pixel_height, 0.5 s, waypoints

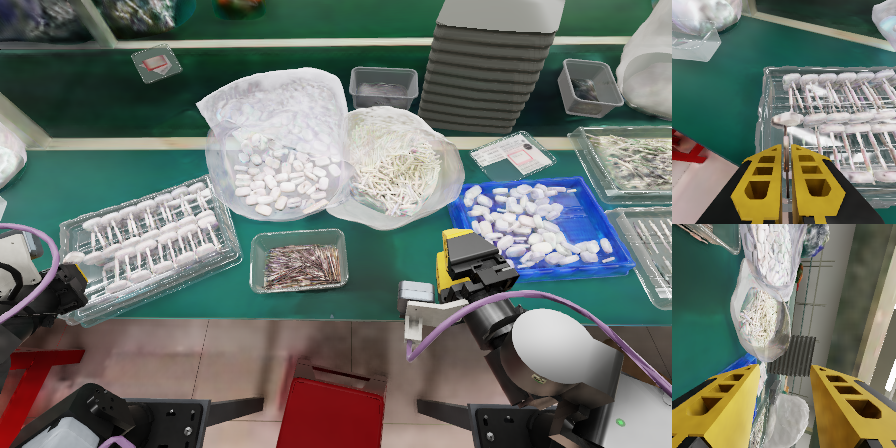R 150 381 170, -25 22 94, -10 -97 20, 45. L -451 458 160, -31 67 68, 91 1 41, 5. Camera 546, -1 88 48, 100 2 0

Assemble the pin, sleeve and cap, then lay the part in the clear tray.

R447248165500500500501 L076280073500500499495
